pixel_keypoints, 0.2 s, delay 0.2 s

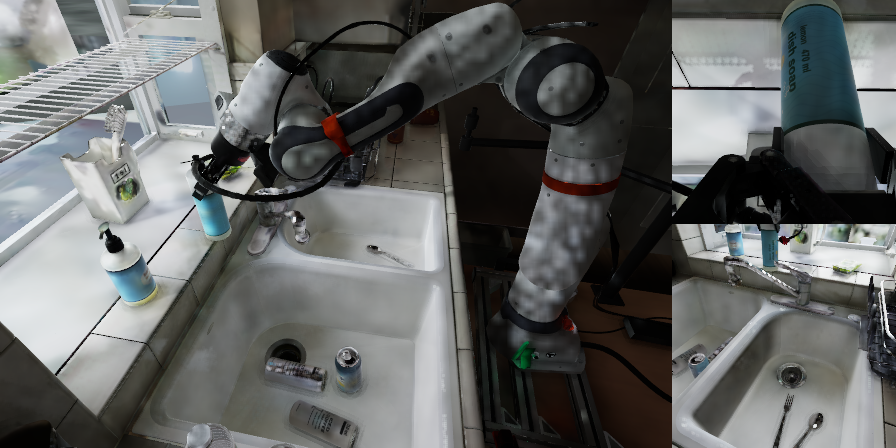R -288 -82 784, -61 53 59, -19 63 -76, 60. Camera 666, 0 -77 -64

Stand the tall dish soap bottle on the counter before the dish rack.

R430314492404367472397378511
